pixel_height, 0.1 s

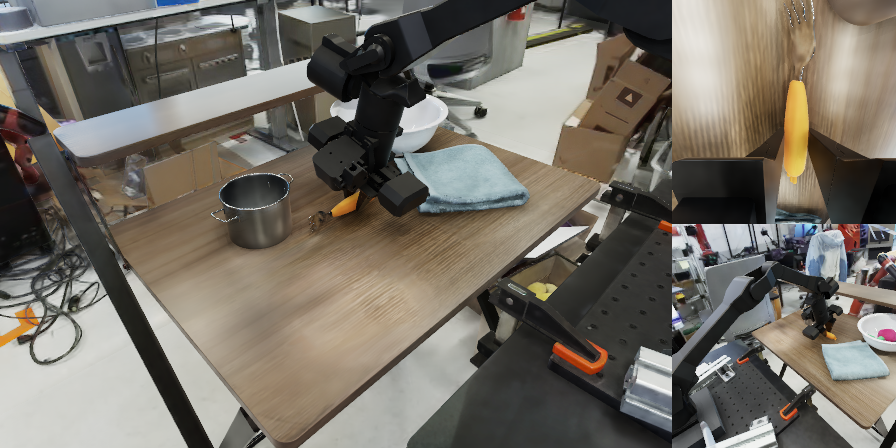R 18 365 573, -19 96 20, -65 -28 71, 16. Camera 380, -2 58 81, 100 3 0

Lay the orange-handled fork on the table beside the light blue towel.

R356200015500500500484
